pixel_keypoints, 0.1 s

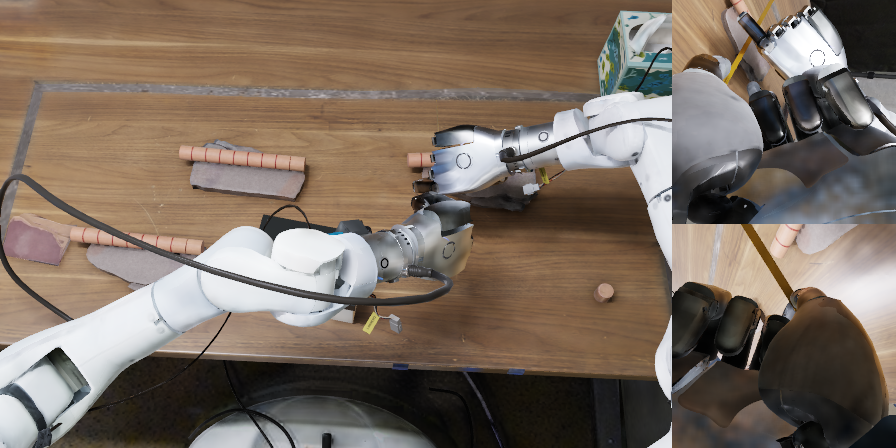R 152 -62 1158, -12 3 99, 99 7 12, 0, tips -15 -160 233, -17 -166 234, -3 -143 149, 20 -139 146, 38 -145 136. L 121 6 1033, -2 -27 96, 97 -22 -5, 26, tips -20 143 239, -21 178 240, -4 148 149, 15 150 144, 34 154 132. Camera 1114, 0 -44 -90

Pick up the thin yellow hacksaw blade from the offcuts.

R613409501584427500598428500 L623555510622507509591518509m500500500
